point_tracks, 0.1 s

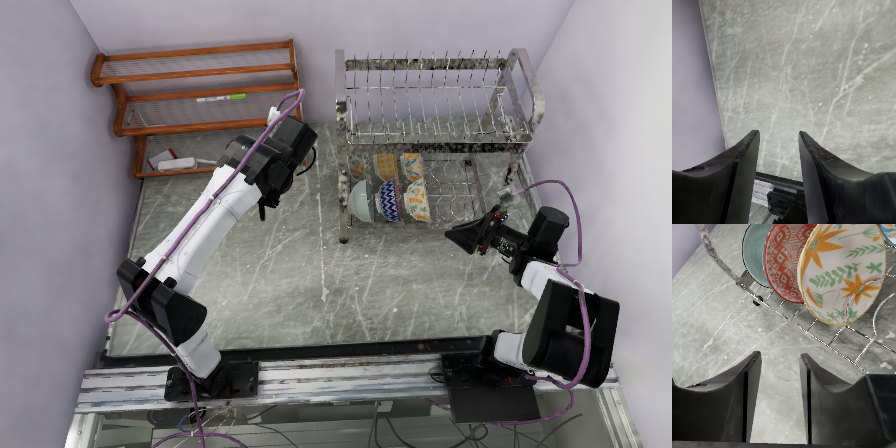R 276 15 954, -77 -45 46, 61 -30 73, 34. L -176 -64 840, -36 -12 93, 88 28 37, 34. Camera 973, -1 -50 -86
0: (503.7, 255.2, 0.899)
1: (449.9, 233.9, 0.934)
2: (459.1, 226.7, 0.973)
10: (261.2, 196.2, 0.729)
11: (262.9, 196.9, 0.850)
12: (237.5, 188.7, 0.830)

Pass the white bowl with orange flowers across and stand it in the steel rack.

0: (494.2, 262.5, 0.915)
1: (439.9, 245.9, 0.940)
2: (446.1, 239.9, 0.986)
10: (261.3, 196.2, 0.729)
11: (262.8, 196.9, 0.850)
12: (237.6, 188.7, 0.830)
